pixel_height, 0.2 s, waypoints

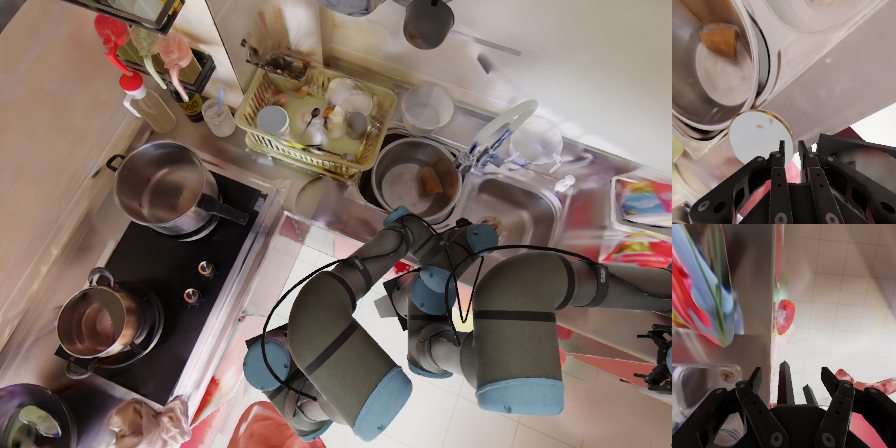R 738 947 -82, -4 100 -2, -31 -3 -95, 88. L 270 1132 218, -22 97 10, 47 20 -86, 24. Camera 1171, 0 97 26, 100 0 0

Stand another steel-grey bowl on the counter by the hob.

R639356224500500500500 L423249046500500500499
